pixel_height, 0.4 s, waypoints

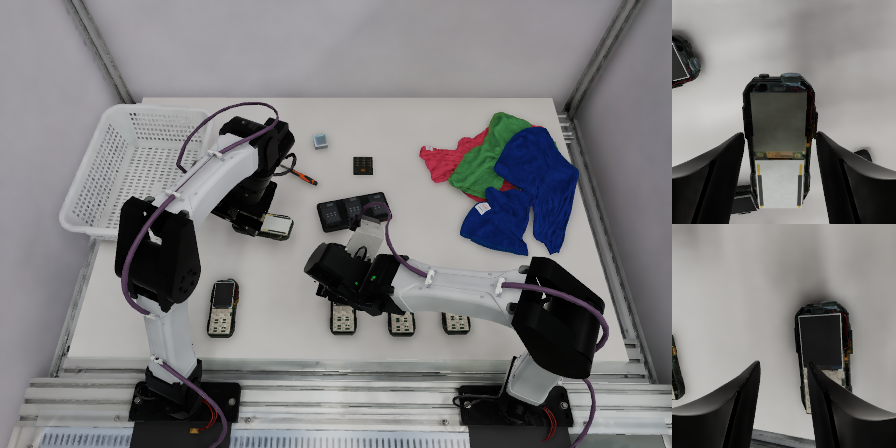R -14 886 382, -20 77 60, 94 33 -11, 36. L -177 849 510, -37 92 7, 23 2 97, 56. Camera 964, -1 86 50, 100 1 0

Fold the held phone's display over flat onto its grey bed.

R309249129530526572464 L254219115500500500484
